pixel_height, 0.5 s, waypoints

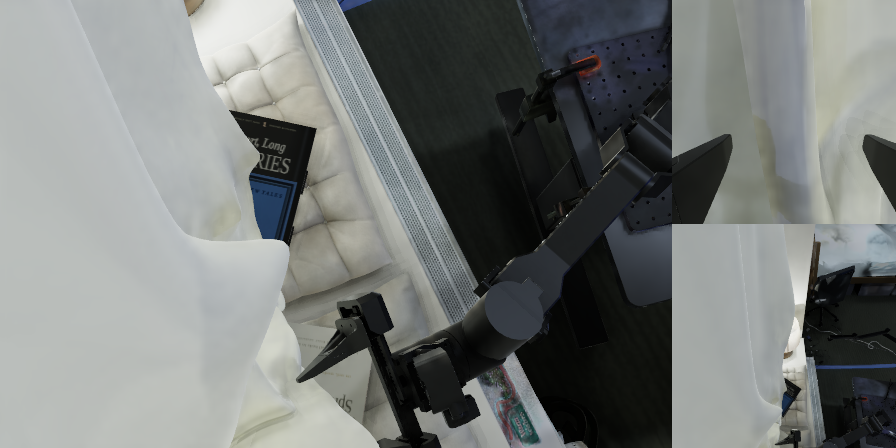R -10 784 16, -86 -28 -42, -37 -23 90, 82. Camera 1208, 0 97 25, 100 0 0

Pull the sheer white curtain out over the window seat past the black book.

R401397483500499500504
